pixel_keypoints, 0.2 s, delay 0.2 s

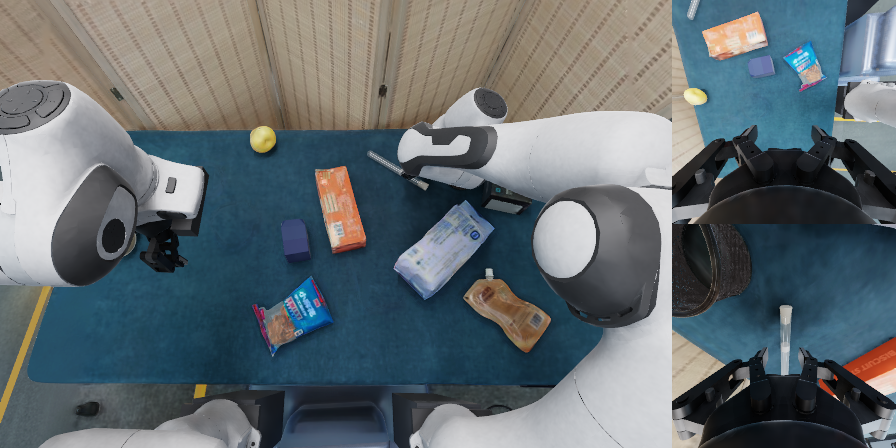R 204 -155 947, -23 20 95, -60 75 -30, 48. L -254 20 597, 1 36 93, -3 93 -36, 85. Camera 875, -2 -39 -92

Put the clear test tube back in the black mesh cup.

R594397524579409521565435521
